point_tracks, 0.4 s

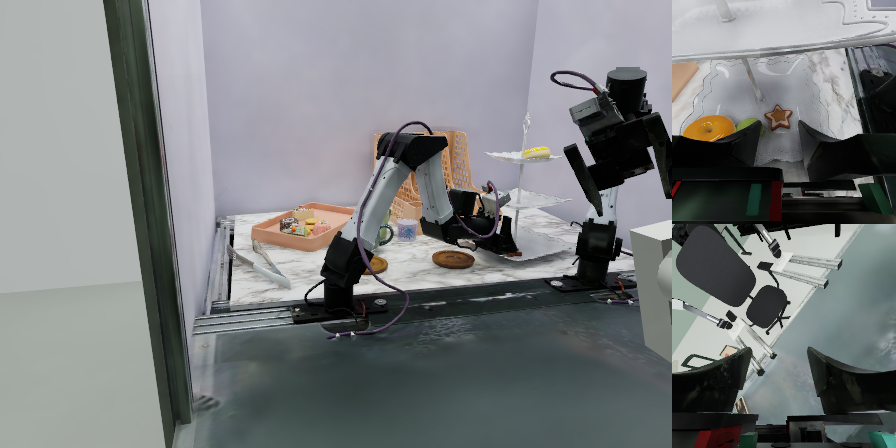R 450 -41 720, -39 58 -71, -73 28 63, 88. L 461 54 1275, 91 6 41, 38 27 -88, 59. Camera 478, 0 -95 -30
0: (626.3, 159.1, 0.806)
1: (671.3, 185.4, 0.686)
2: (592.0, 207.5, 0.754)
10: (470.9, 242.0, 1.226)
11: (516.4, 248.5, 1.240)
12: (496.0, 239.5, 1.310)

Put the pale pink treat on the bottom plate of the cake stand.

0: (626.1, 159.0, 0.806)
1: (671.2, 185.3, 0.686)
2: (591.9, 207.4, 0.754)
10: (471.4, 238.9, 1.223)
11: (517.2, 244.8, 1.237)
12: (496.5, 235.8, 1.308)
